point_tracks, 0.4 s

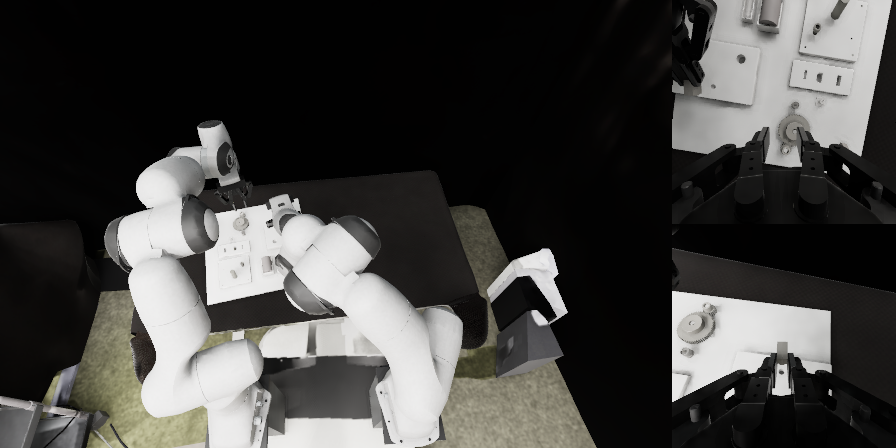R -199 -21 1337, -22 -8 97, 93 -31 19, 11. L -351 -70 1310, 8 70 71, -92 32 -21, 30. Camera 1194, -1 -55 -83
0: (285.2, 220.6, 1.221)
1: (278.4, 219.7, 1.334)
2: (286.5, 217.1, 1.340)
10: (229.9, 178.7, 1.225)
11: (232.6, 206.9, 1.305)
12: (246.2, 202.6, 1.316)

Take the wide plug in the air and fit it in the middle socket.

0: (269.3, 230.5, 1.142)
1: (262.8, 235.4, 1.252)
2: (267.8, 232.5, 1.259)
10: (233.6, 188.3, 1.192)
11: (243.0, 222.7, 1.235)
12: (257.2, 214.5, 1.253)
